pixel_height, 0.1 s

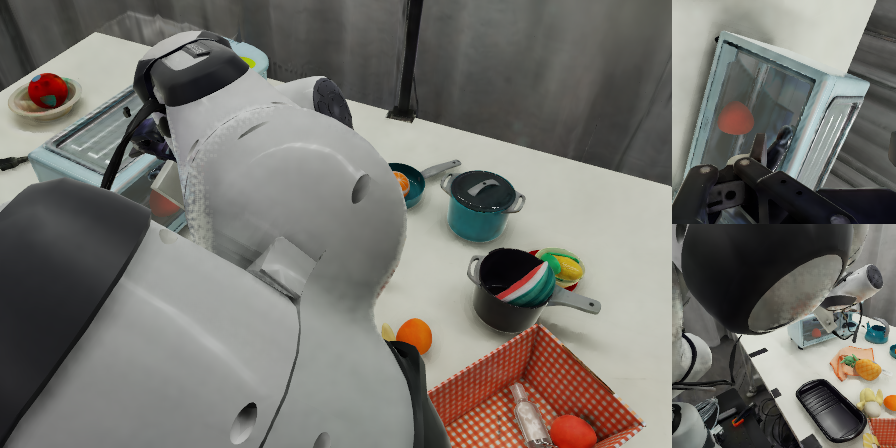R -248 542 642, -72 57 40, -64 -77 -4, 88. Camera 790, 0 71 70, 100 0 0

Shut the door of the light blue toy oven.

done
